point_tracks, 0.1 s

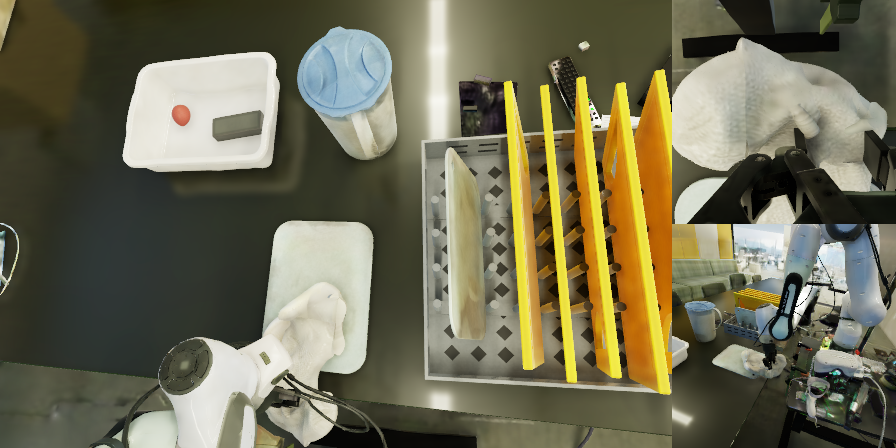R -109 330 826, 21 46 86, -97 -2 25, 44. Camera 906, -24 -25 -94
0: (254.0, 391.0, 0.723)
1: (294.1, 401.8, 0.818)
2: (262.0, 397.5, 0.834)

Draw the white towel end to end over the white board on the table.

0: (247.7, 391.2, 0.711)
1: (279.2, 399.5, 0.812)
2: (266.7, 397.9, 0.818)
